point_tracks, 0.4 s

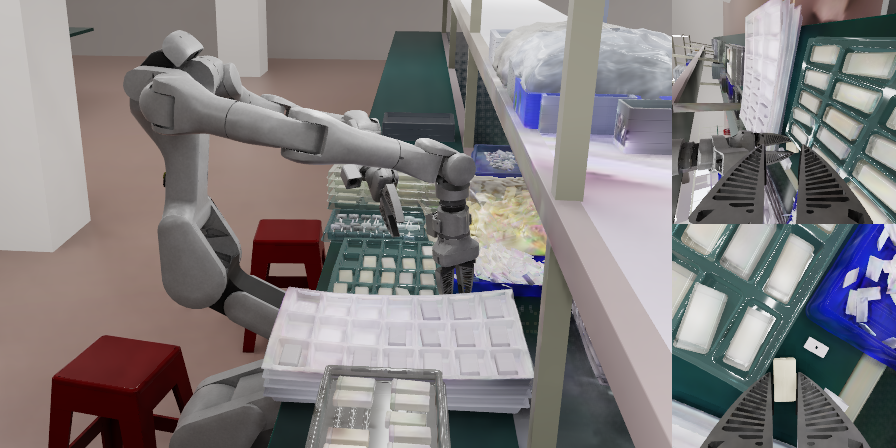R 277 183 1805, 9 92 38, 91 -23 34, 31. L 149 3 1918, 23 76 -61, -14 65 75, 45. Camera 808, 0 -94 -34
0: (454.3, 256.3, 1.759)
1: (446.4, 306.3, 1.796)
2: (465.4, 300.4, 1.814)
10: (383.6, 189.3, 1.991)
11: (394.4, 233.5, 1.942)
12: (399.5, 216.4, 1.894)

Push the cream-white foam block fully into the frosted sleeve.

0: (453.8, 255.4, 1.759)
1: (448.3, 304.7, 1.799)
2: (462.4, 300.4, 1.812)
10: (383.7, 189.3, 1.992)
11: (394.4, 233.6, 1.943)
12: (399.6, 216.4, 1.894)
